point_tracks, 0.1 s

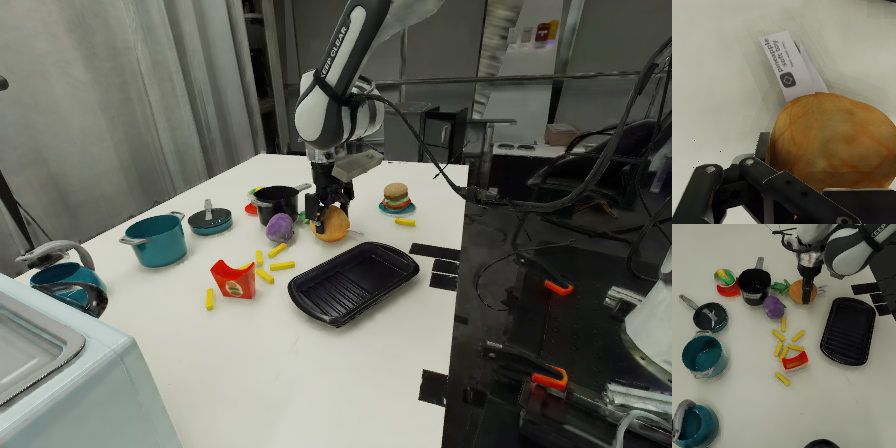R -8 6 793, 8 89 44, -63 39 -67, 88. Camera 407, -6 -88 -47
0: (328.4, 179.1, 0.740)
1: (346.4, 218.0, 0.829)
2: (317.9, 235.6, 0.757)

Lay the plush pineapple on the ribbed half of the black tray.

0: (328.0, 179.2, 0.742)
1: (344.8, 217.8, 0.833)
2: (316.3, 235.2, 0.761)
